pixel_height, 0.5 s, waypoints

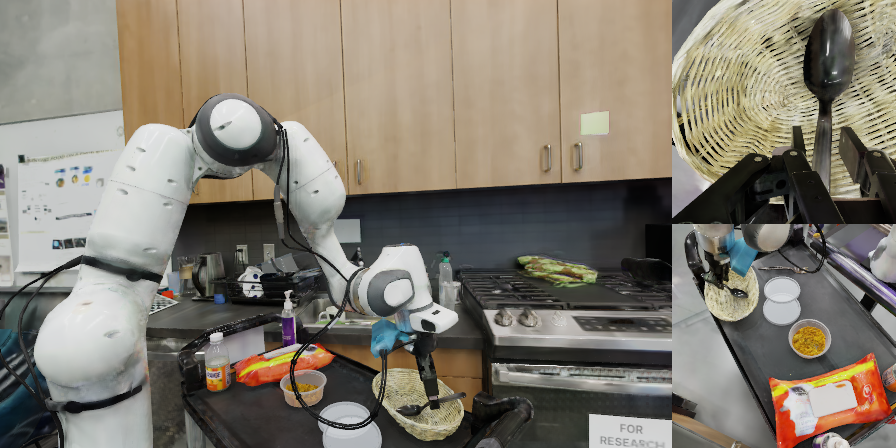R 192 411 692, 17 99 -2, 13 0 99, 32. Camera 467, 0 3 100, 100 4 0

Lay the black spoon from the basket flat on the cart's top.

R435401051500500500497
